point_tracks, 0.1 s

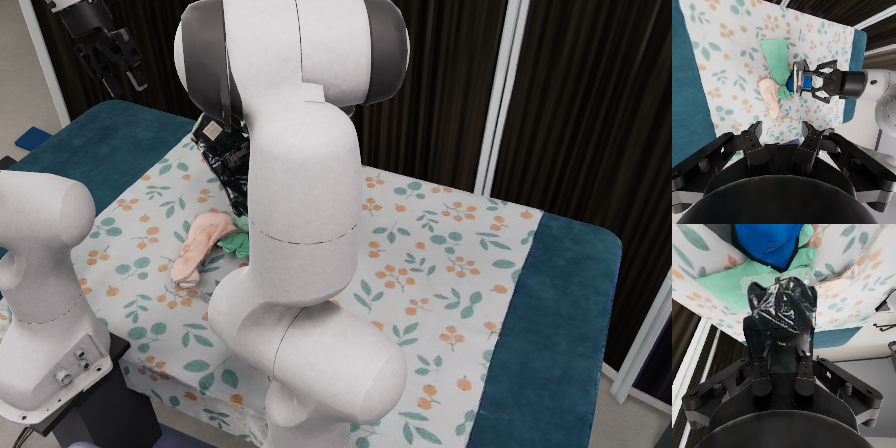R -195 -134 1239, -62 21 75, -59 51 -63, 38. L -375 -248 1141, 38 81 45, 79 -3 -61, 63. Camera 938, -1 -74 -67
0: (269.5, 135.7, 1.149)
1: (245.9, 148.4, 1.257)
2: (225.4, 161.7, 1.221)
10: (89.6, 22.2, 1.086)
11: (140.7, 82.0, 1.115)
12: (113.2, 89.6, 1.166)

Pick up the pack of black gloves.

0: (253.2, 136.2, 1.133)
1: (219.7, 149.0, 1.226)
2: (212.7, 154.0, 1.213)
10: (89.7, 22.2, 1.086)
11: (140.8, 82.0, 1.115)
12: (113.3, 89.6, 1.166)
